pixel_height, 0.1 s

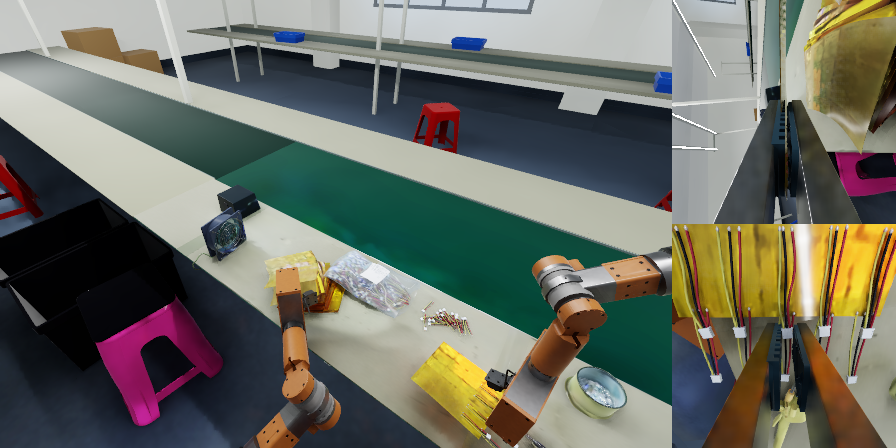R 296 613 238, 1 100 0, 73 -1 69, 7. L -109 555 496, -18 29 94, 6 96 -28, 1. Base. Camera 686, 0 61 79, 100 1 0

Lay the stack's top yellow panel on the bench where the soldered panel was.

R506400072500512500493 L300287137499519500499 B500500500
